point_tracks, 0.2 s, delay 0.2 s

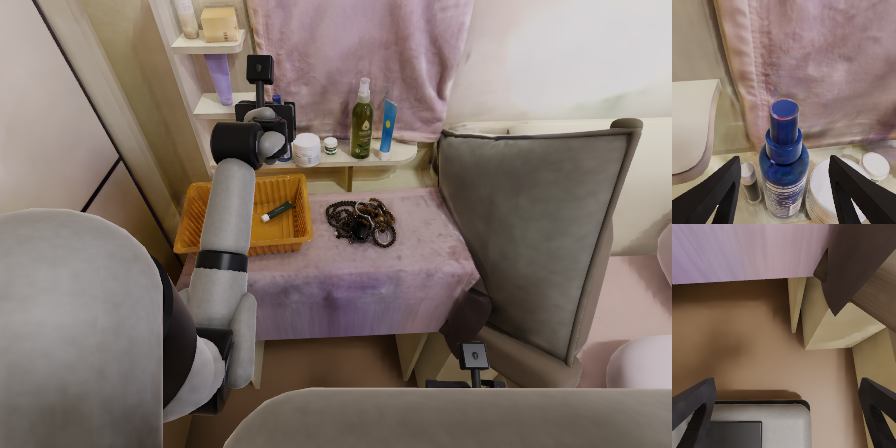R 223 306 630, 1 3 100, 100 1 -1, 89. L -123 -221 672, 5 -47 88, 100 4 -3, 55. Base. Camera 554, 0 -70 -72
0: (480.5, 420.5, 0.510)
1: (424.5, 384.5, 0.630)
2: (482.3, 385.4, 0.630)
10: (260.4, 127.2, 0.566)
11: (293.6, 115.2, 0.670)
12: (256.8, 114.0, 0.673)
base: (0.000, 0.000, 0.000)

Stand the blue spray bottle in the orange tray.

0: (480.5, 420.5, 0.510)
1: (424.7, 384.5, 0.631)
2: (482.1, 385.4, 0.630)
10: (265.0, 124.3, 0.593)
11: (286.8, 112.8, 0.698)
12: (270.4, 112.3, 0.699)
